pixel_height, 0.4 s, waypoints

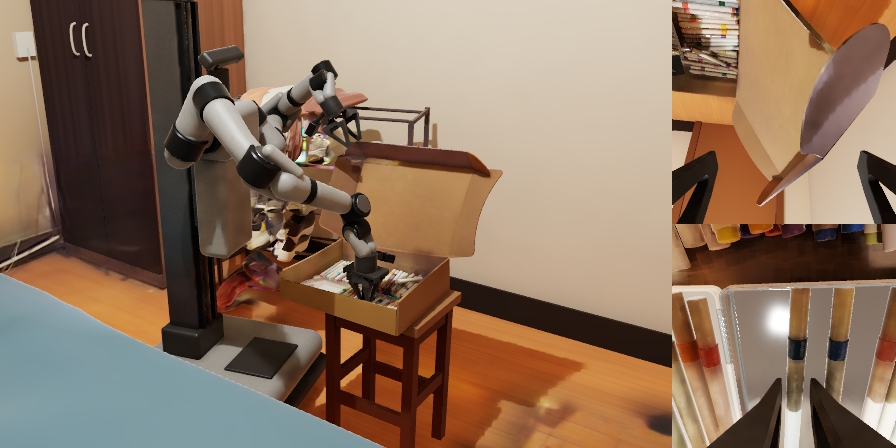R 77 808 1644, 1 100 3, 80 1 -60, 18. L 47 471 1998, 53 82 -21, 37 1 93, 89. Camera 829, 0 34 94, 100 0 0

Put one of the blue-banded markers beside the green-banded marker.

R366300021500501500484
